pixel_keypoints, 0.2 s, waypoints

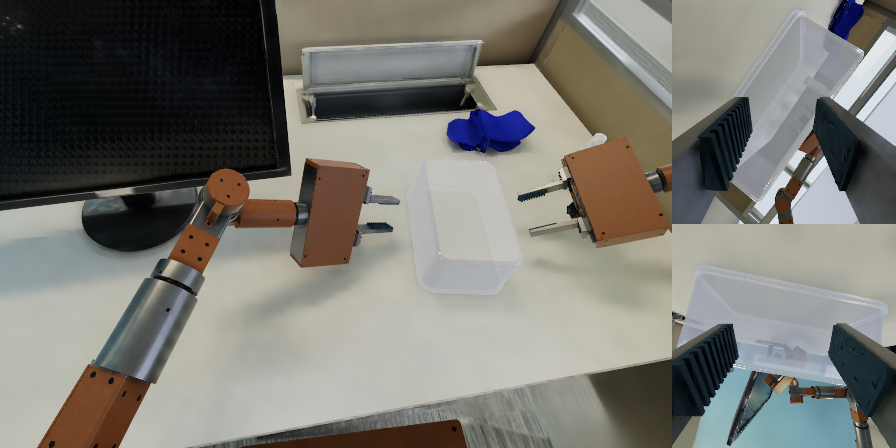R 343 -19 628, -85 26 45, 6 91 -41, 60. L 87 -17 613, 85 -1 53, 19 -93 -33, 40. Camera 565, 5 -56 -82

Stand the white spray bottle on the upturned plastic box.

R782460476693452494705522528 L488487466558464458541512486
